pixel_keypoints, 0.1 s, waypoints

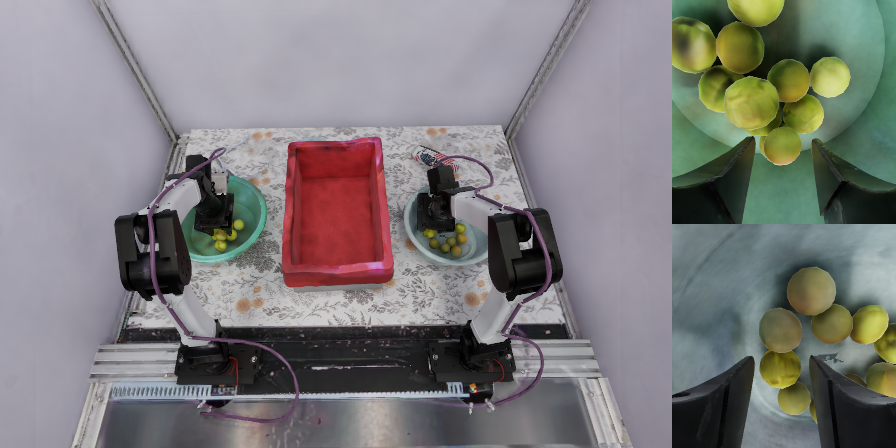R 272 10 1060, 4 10 99, 100 5 -5, 47. L -324 17 1032, 1 28 96, 100 0 -1, 46. Camera 956, -1 -50 -86

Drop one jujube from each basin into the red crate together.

R603502505583507504603510505 L371495508396513507376514507
